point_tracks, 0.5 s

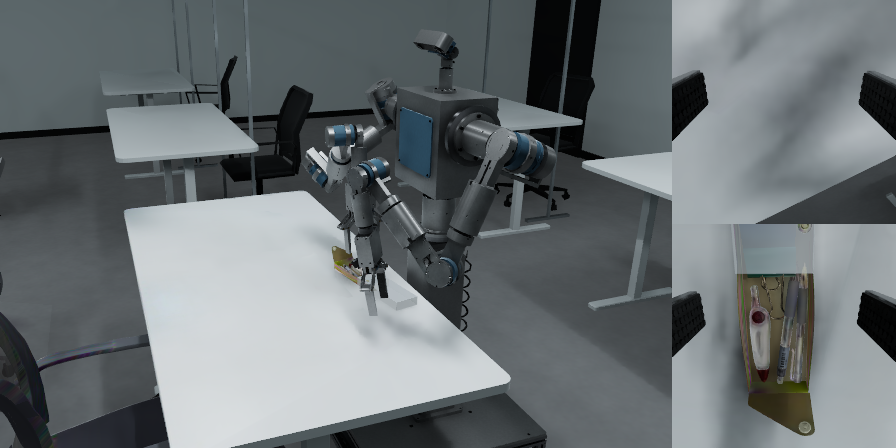R 81 82 1995, 5 96 28, -85 18 -49, 92. L 114 220 1725, 17 94 30, 34 -35 88, 92. Camera 861, 0 -94 -34
0: (361.2, 212.8, 1.962)
1: (377.8, 247.2, 2.022)
2: (347.0, 254.6, 1.968)
10: (372.2, 265.8, 1.688)
11: (385.1, 298.1, 1.774)
12: (373.3, 317.7, 1.676)

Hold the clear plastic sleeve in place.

0: (361.2, 212.8, 1.961)
1: (377.9, 247.1, 2.022)
2: (347.0, 254.6, 1.967)
10: (392.4, 249.8, 1.829)
11: (414.9, 281.8, 1.890)
12: (384.7, 296.4, 1.835)
